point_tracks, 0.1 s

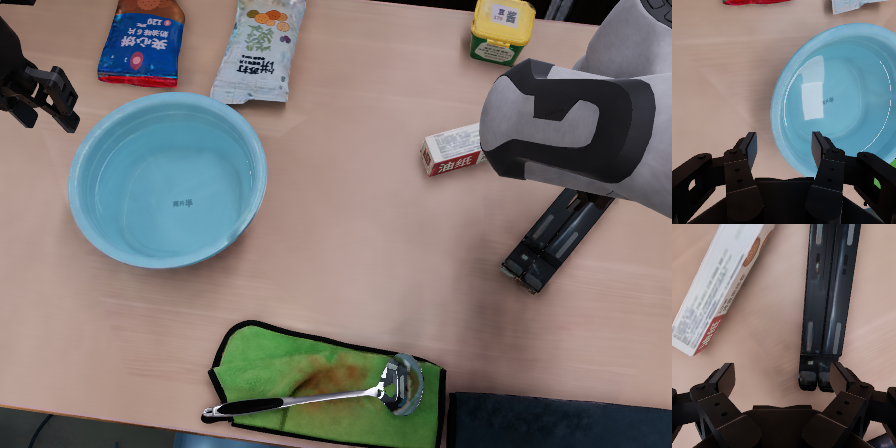R 252 -53 854, -6 37 93, 78 60 -19, 85. L -338 -125 812, 18 42 89, 96 14 -26, 49. Camera 888, 0 -39 -92
0: (580.0, 132.6, 0.743)
1: (506.6, 156.1, 0.864)
2: (578.0, 206.4, 0.844)
10: (-18.6, 50.9, 0.706)
11: (72.0, 119.8, 0.803)
12: (21.5, 114.0, 0.821)

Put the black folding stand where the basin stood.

0: (617.9, 144.2, 0.782)
1: (549.0, 167.0, 0.906)
2: (618.3, 215.5, 0.879)
10: (-17.2, 51.0, 0.708)
11: (72.8, 120.0, 0.806)
12: (22.5, 114.2, 0.824)
